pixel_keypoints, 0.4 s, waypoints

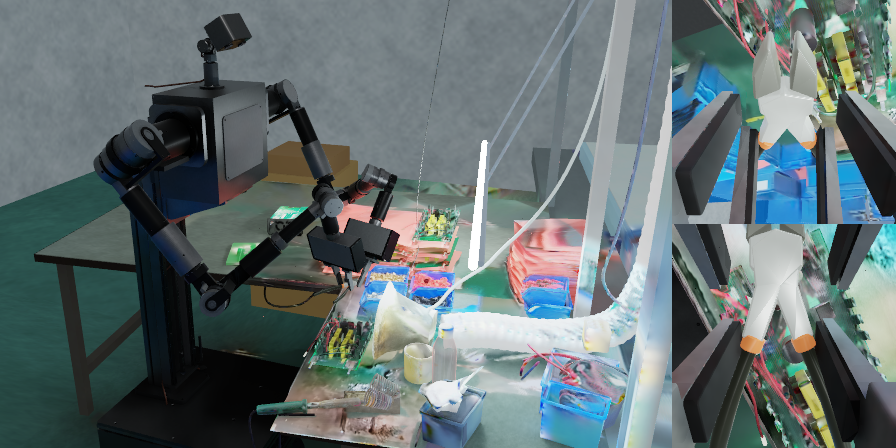R 26 163 1818, 20 82 54, 77 21 -61, 29. L 48 155 1843, -36 93 -11, 77 23 -60, 38. Camera 924, 0 -94 -34

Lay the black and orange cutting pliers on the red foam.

R501537501499584505520595496 L532525500520587507514583494
